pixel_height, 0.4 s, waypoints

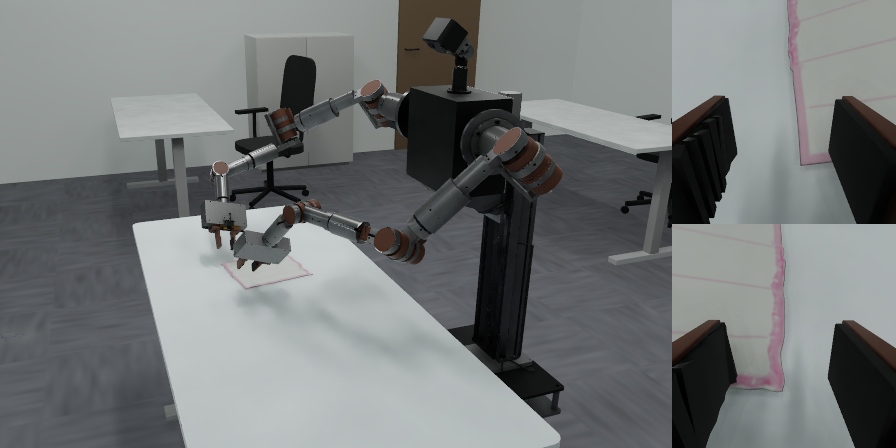R -359 794 1976, 13 72 -68, -86 -26 -44, 40. L -267 787 1797, -52 72 46, 84 34 42, 40. Camera 863, 0 34 94, 100 0 0

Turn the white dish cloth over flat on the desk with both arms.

R224225117501501500499 L257256122500500500499
